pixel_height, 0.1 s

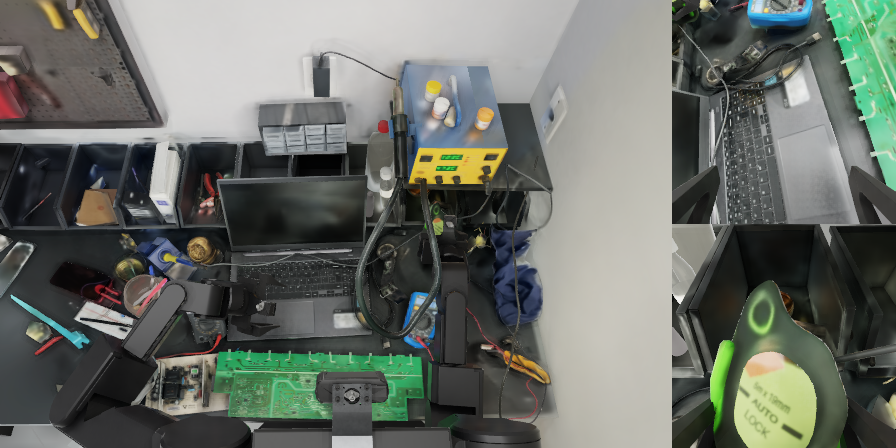R 253 1059 567, 1 46 89, 100 1 -2, 67. L -131 1007 357, 73 67 15, -16 38 -91, 84. Camera 1180, 0 87 49, 100 0 0

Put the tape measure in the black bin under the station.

R437226134509498500487 L278306173500500500502
